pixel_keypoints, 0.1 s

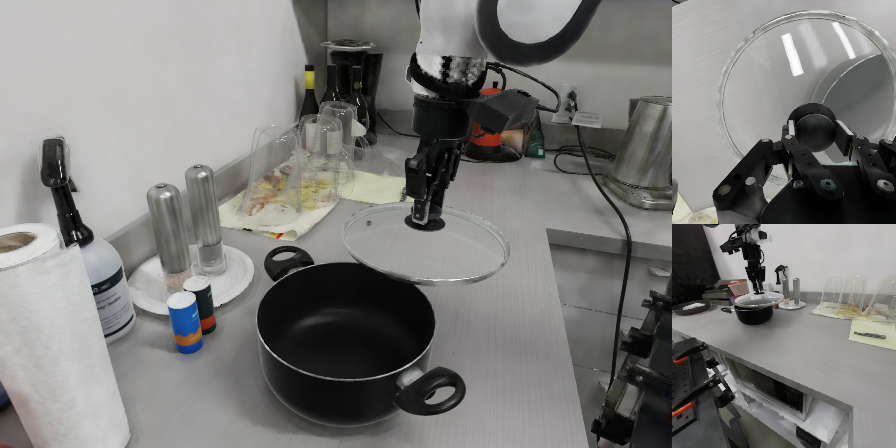R 134 -19 627, -3 89 45, -61 34 -72, 46. Camera 485, 1 -88 -47

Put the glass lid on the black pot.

R555370416554494405544505450
